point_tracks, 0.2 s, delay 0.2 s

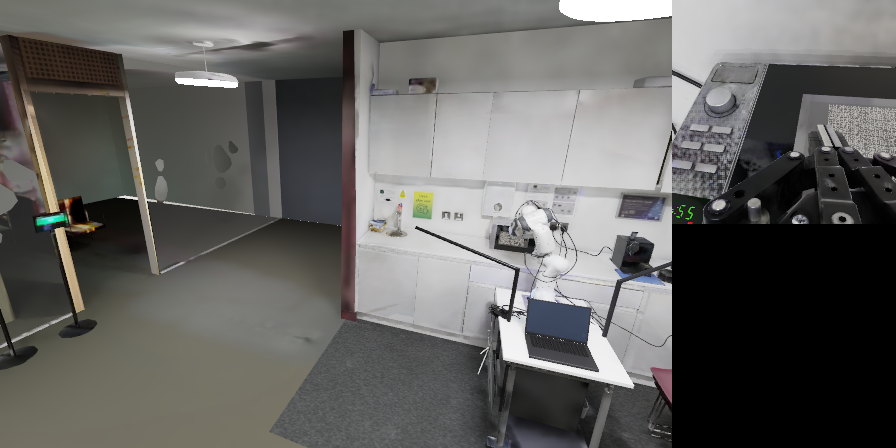R 1638 138 2900, 41 64 64, -85 2 53, 0. Camera 1160, 0 -95 -30
0: (524.9, 231.3, 2.823)
1: (527.0, 240.0, 2.895)
2: (524.3, 240.0, 2.906)

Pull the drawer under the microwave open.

0: (519.6, 234.9, 2.785)
1: (521.4, 242.8, 2.863)
2: (518.7, 242.7, 2.874)
